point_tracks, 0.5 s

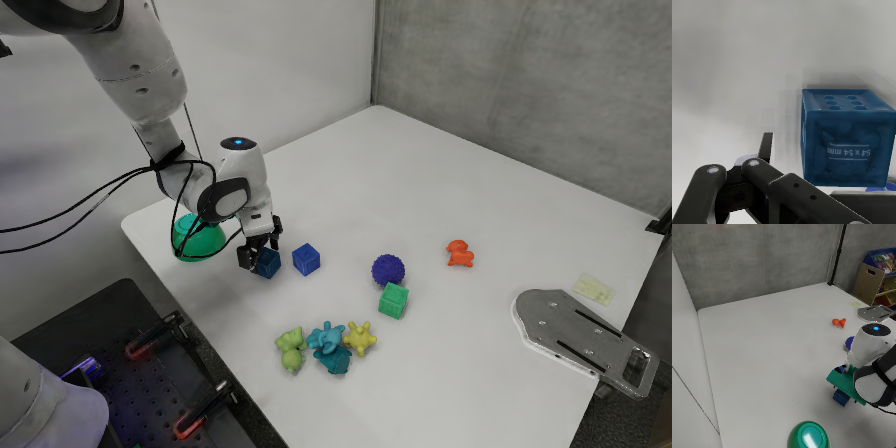R -184 96 897, 1 74 67, 44 -60 66, 88. Camera 723, 0 -73 -68
0: (257.7, 226.9, 0.817)
1: (252.7, 275.4, 0.862)
2: (276.8, 247.4, 0.933)

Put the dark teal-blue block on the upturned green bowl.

0: (259.3, 228.1, 0.825)
1: (258.7, 269.5, 0.886)
2: (272.9, 253.0, 0.928)
